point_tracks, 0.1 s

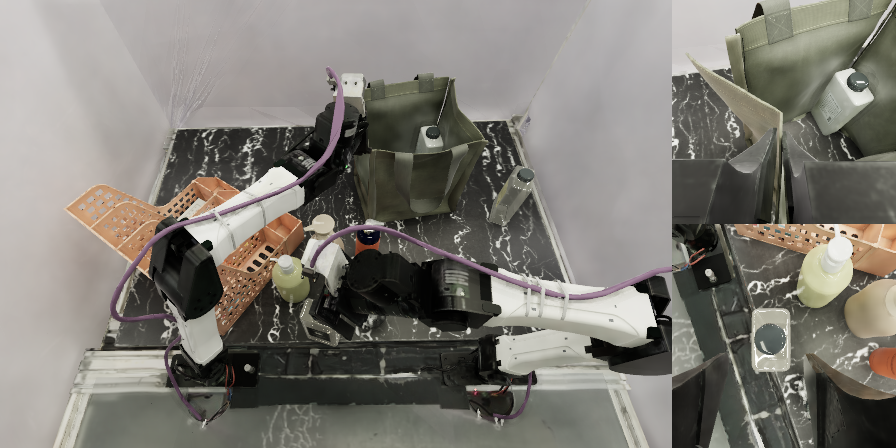R -14 136 621, -75 9 66, 32 -82 48, 61. L 57 -210 772, 34 -68 65, 94 16 -31, 3. Camera 846, -2 -51 -86
0: (385.1, 305.3, 0.542)
1: (319.9, 323.0, 0.601)
2: (335.2, 280.7, 0.640)
10: (344.6, 158.3, 0.693)
11: (367.2, 128.3, 0.768)
12: (357.2, 127.4, 0.775)

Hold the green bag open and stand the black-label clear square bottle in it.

0: (377.0, 307.5, 0.547)
1: (313.6, 326.7, 0.606)
2: (328.5, 284.0, 0.645)
10: (344.6, 158.3, 0.693)
11: (366.6, 128.1, 0.769)
12: (357.8, 127.4, 0.775)
